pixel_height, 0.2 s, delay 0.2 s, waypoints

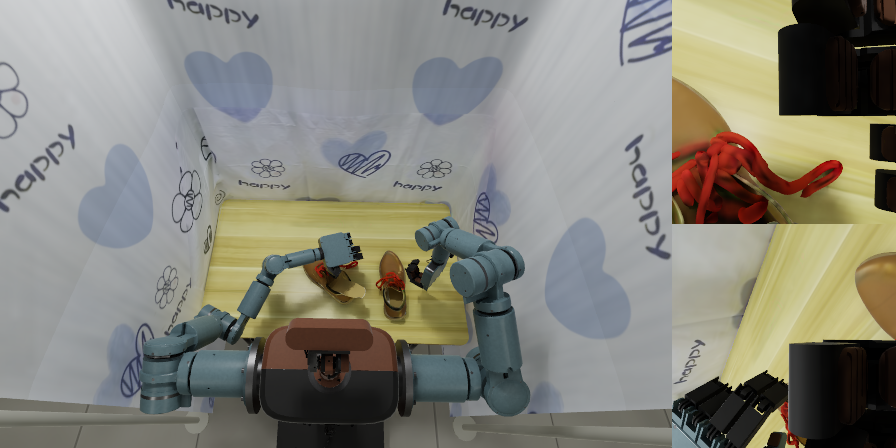R 282 1147 508, -63 25 74, 24 -84 49, 143, tips -78 -43 124, -125 -203 92, -99 -215 89, -14 -81 61, 6 -92 52. L 32 1222 514, -21 96 17, 77 5 64, 49, tips -73 75 107, -81 137 115, -56 143 112, -12 83 61, 8 92 53. Camera 1360, 0 88 48, 100 -1 0

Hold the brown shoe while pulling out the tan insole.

R415255213499500500501t500500500i500500500m500500500r500500500l500500500 L340262136497492498512t499497502i499502500m497508501r500500500l500500501
